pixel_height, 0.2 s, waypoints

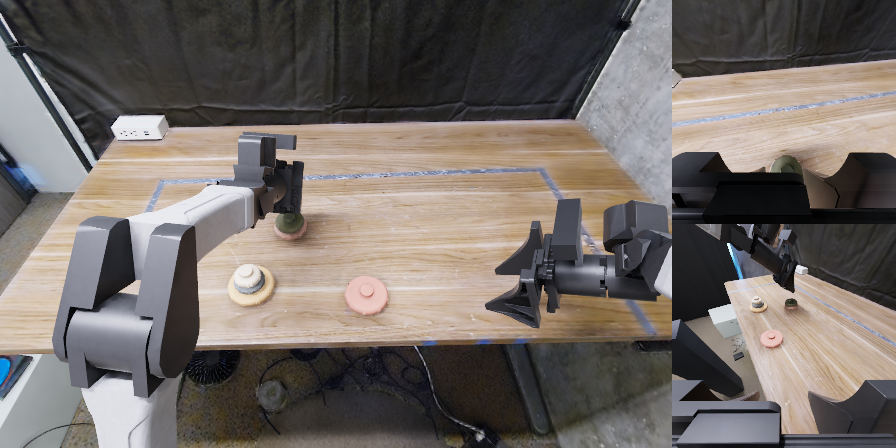R 261 505 321, -78 48 41, 47 0 88, 74. L -119 529 556, 11 55 83, 99 1 -14, 55. Camera 626, -1 73 68, 100 1 0

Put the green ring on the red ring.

R498289121500500500500 L287210074499501500499
